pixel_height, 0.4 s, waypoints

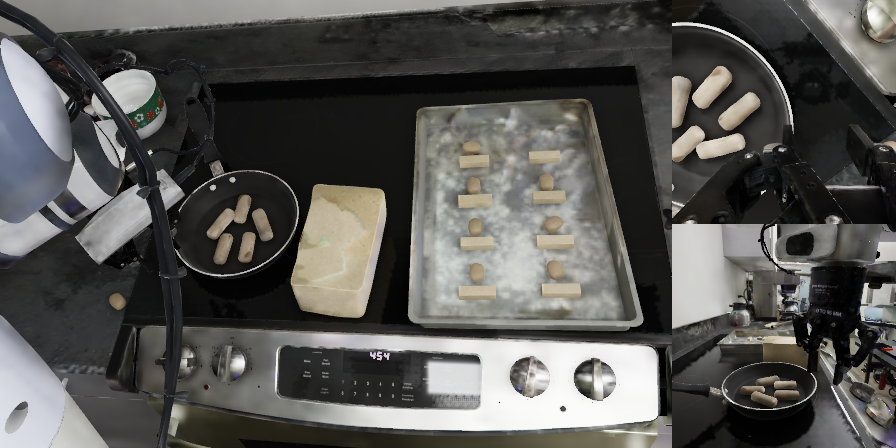R -397 776 549, 11 99 1, -77 9 -63, 46. Camera 872, -14 80 59, 99 17 0

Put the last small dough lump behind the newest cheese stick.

R099282063499493497501
